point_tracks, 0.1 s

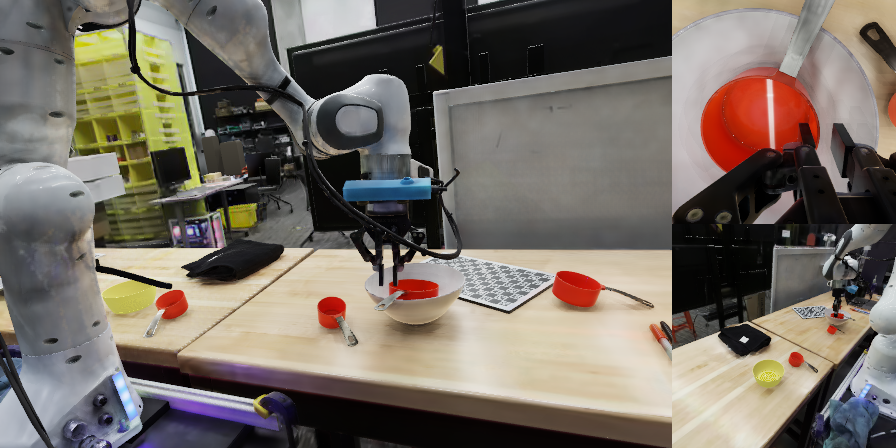R 94 97 772, 4 99 10, -97 2 23, 20. Camera 362, -13 -96 -23
0: (386.8, 211.4, 0.760)
1: (399.9, 278.4, 0.767)
2: (377.5, 278.1, 0.776)

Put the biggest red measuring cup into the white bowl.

0: (386.5, 175.1, 0.754)
1: (411.0, 243.0, 0.755)
2: (365.8, 243.2, 0.773)
